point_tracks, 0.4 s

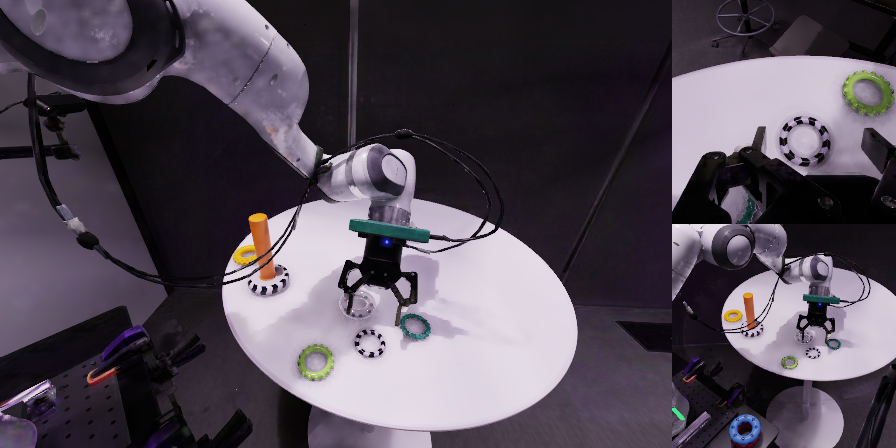R 68 184 489, -20 95 -24, -96 -14 26, 84. Camera 454, -1 -88 -48
0: (381.9, 258.7, 0.517)
1: (399.8, 327.2, 0.476)
2: (345.7, 314.6, 0.502)

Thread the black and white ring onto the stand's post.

0: (385.6, 258.8, 0.515)
1: (405.0, 327.6, 0.472)
2: (350.0, 315.6, 0.498)
